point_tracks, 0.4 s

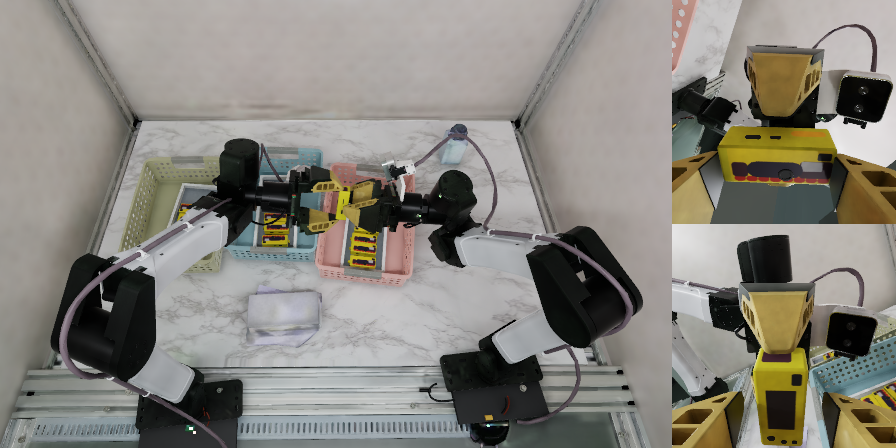R 21 -39 728, -100 -7 -5, -1 -54 84, 50. L 2 -39 725, 99 8 11, 13 -84 -53, 60. Camera 856, 1 -51 -86
0: (411.0, 207.9, 0.735)
1: (348.1, 212.8, 0.699)
2: (346.9, 194.2, 0.758)
10: (271.7, 197.4, 0.712)
11: (339.9, 183.9, 0.704)
12: (334.4, 221.4, 0.746)

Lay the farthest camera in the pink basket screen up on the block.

0: (430.1, 209.6, 0.732)
1: (363.3, 212.3, 0.706)
2: (369.2, 191.9, 0.790)
10: (231.4, 191.1, 0.699)
11: (301.4, 188.9, 0.713)
12: (292.2, 218.2, 0.752)
